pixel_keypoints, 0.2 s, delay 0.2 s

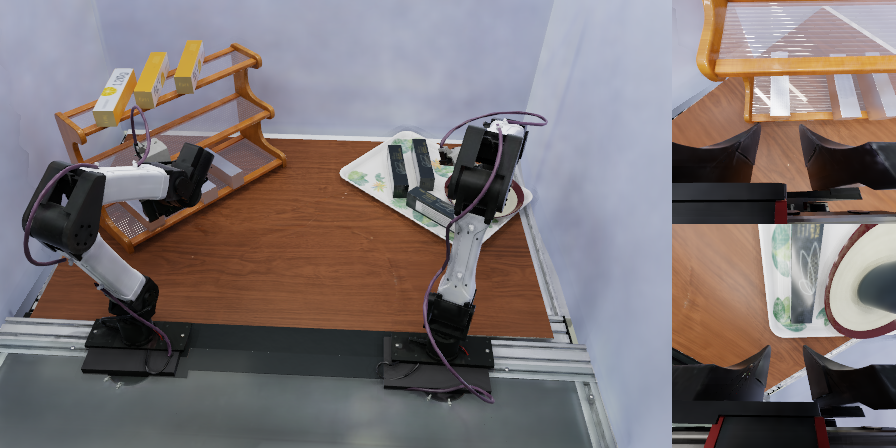R 319 -17 1368, -27 50 82, 69 -49 53, 53. L -404 -46 1349, -63 -9 77, 71 -46 53, 59. Camera 1005, 1 -74 -67

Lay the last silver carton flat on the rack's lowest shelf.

done
